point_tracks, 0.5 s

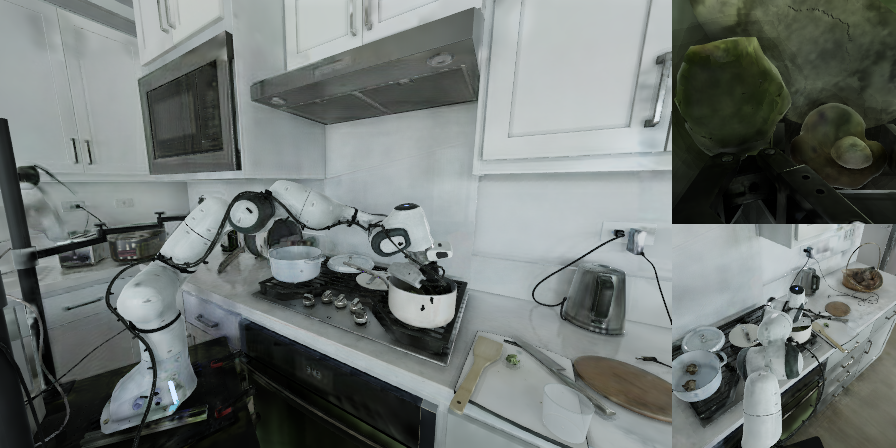R 329 256 811, 36 90 26, -38 -11 92, 63. Camera 459, -1 -99 -16
0: (427.2, 271.2, 0.780)
1: (446.9, 307.7, 0.773)
2: (427.8, 297.5, 0.849)

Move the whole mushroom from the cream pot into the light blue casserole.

0: (425.6, 272.3, 0.764)
1: (445.8, 310.1, 0.754)
2: (427.5, 299.1, 0.831)
